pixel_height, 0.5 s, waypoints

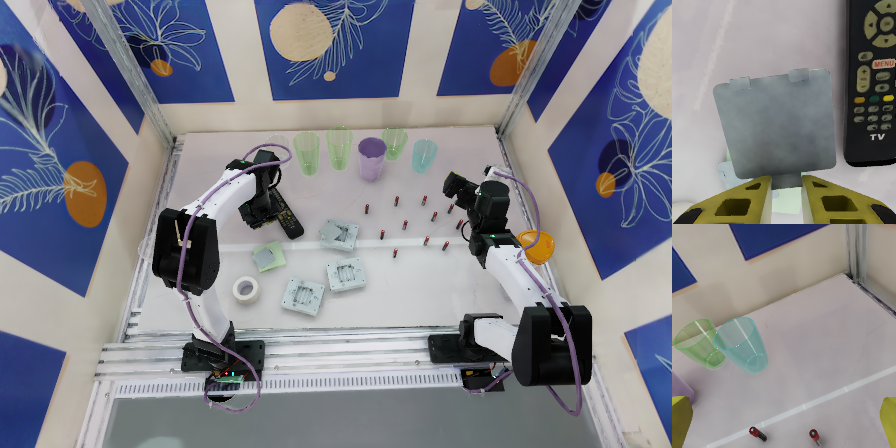R 343 766 581, 14 34 93, 93 29 -24, 93. L -210 875 533, -8 99 11, 89 2 46, 13. Camera 971, -1 86 52, 100 1 0

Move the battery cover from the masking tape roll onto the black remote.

R473183206 L271202073500501500487
